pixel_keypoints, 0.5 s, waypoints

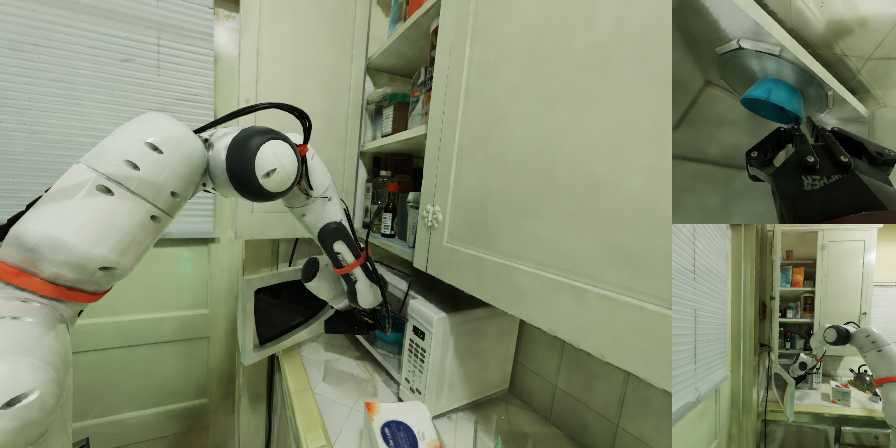R 125 303 883, 55 56 62, -81 18 56, 20. Camera 503, 7 -99 -13

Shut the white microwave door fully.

R483599371517627363501628380
